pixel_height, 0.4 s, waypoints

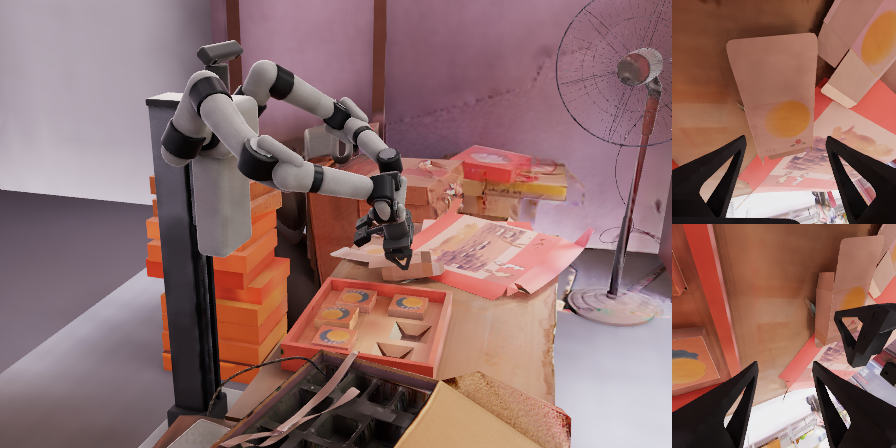R 174 705 1682, 28 90 34, 13 -39 91, 58. L 180 736 1832, 21 96 18, 14 -22 97, 88. Camera 824, 0 34 94, 100 0 0

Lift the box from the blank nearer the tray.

R405258119500500500501 L402248087504500500502
